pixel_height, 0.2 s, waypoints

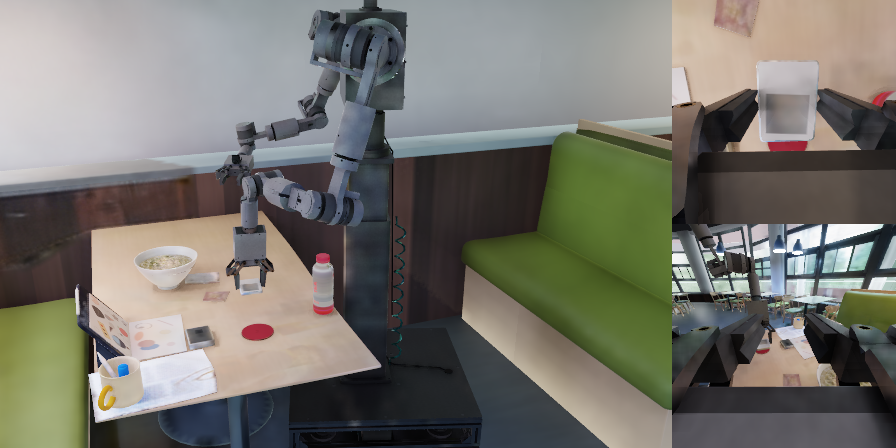R -352 593 2038, -5 10 -99, -100 -1 5, 44. L -258 823 1726, -7 96 27, 97 0 25, 63. Base. Camera 934, 0 34 94, 100 0 0

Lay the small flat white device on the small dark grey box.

R230181341500500500501 L247284116500499501492 B500500500
